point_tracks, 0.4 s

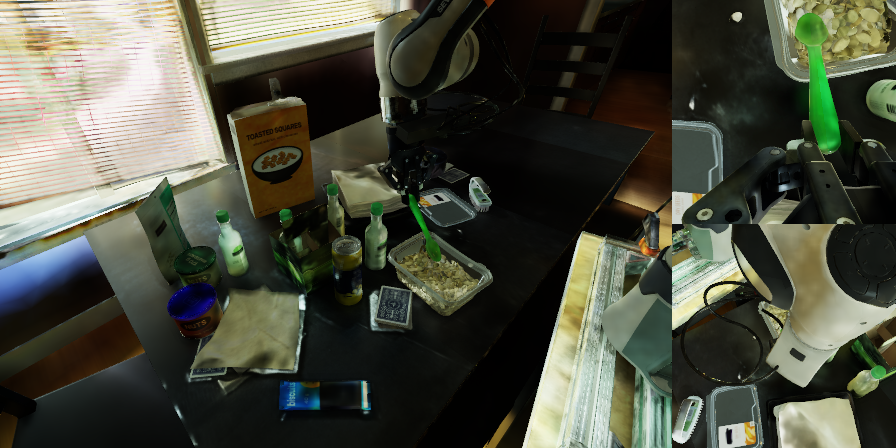R 165 -59 731, 18 89 43, -91 31 -27, 22. Camera 544, -5 -80 -60
0: (405.9, 143.2, 0.680)
1: (419.0, 194.4, 0.736)
2: (402.7, 200.0, 0.725)

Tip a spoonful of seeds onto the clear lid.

0: (403.1, 142.7, 0.684)
1: (412.9, 194.7, 0.738)
2: (405.3, 197.5, 0.733)
